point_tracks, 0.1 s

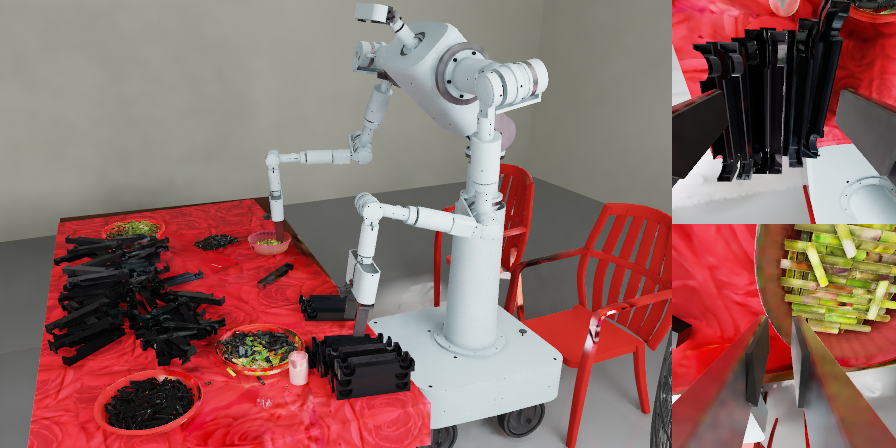R -219 52 2447, 6 95 32, -10 -31 94, 17. L 48 258 1640, -14 94 31, -22 -33 92, 88. Camera 964, 0 -94 -34
0: (277.1, 208.0, 2.408)
1: (280.0, 238.9, 2.429)
2: (279.9, 235.7, 2.464)
10: (361.3, 280.6, 1.603)
11: (349.6, 312.9, 1.690)
12: (359.6, 332.6, 1.591)

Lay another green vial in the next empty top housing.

0: (274.6, 200.5, 2.481)
1: (275.9, 230.5, 2.505)
2: (275.8, 227.4, 2.538)
10: (361.3, 280.6, 1.603)
11: (349.6, 312.9, 1.689)
12: (359.6, 332.5, 1.591)
